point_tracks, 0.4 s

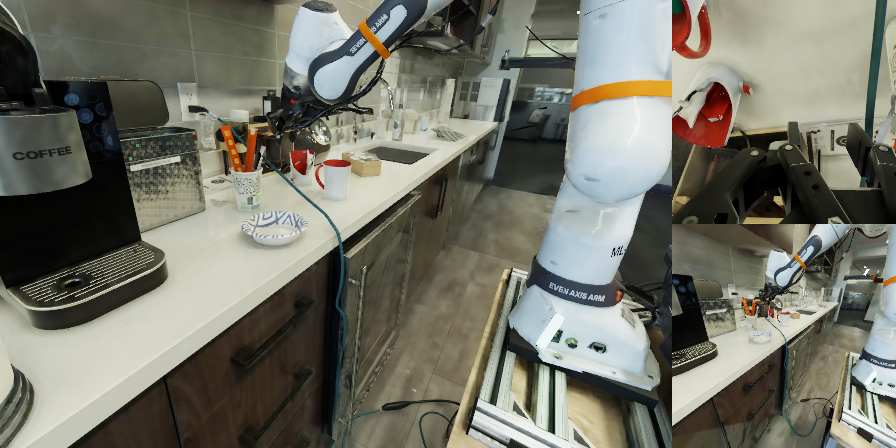R -141 -239 911, -31 58 76, -76 33 -56, 40. Camera 351, 5 -91 -41
0: (294.9, 102.0, 0.820)
1: (294.6, 136.9, 0.928)
2: (276.5, 140.7, 0.894)

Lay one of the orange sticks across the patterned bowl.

0: (260.0, 106.3, 0.756)
1: (258.6, 130.4, 0.873)
2: (237.8, 134.8, 0.842)
